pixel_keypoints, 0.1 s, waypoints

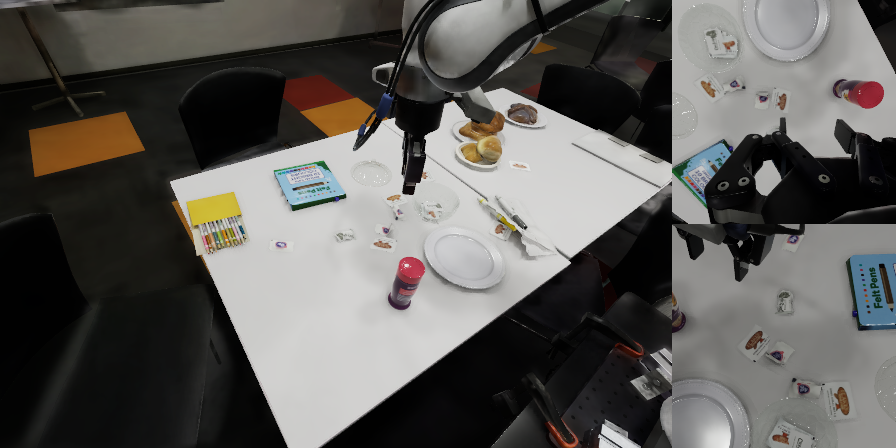R 138 -83 631, 2 74 68, -12 67 -73, 61. Camera 601, 7 -70 -71

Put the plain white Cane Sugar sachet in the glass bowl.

R542384610535443592538476608
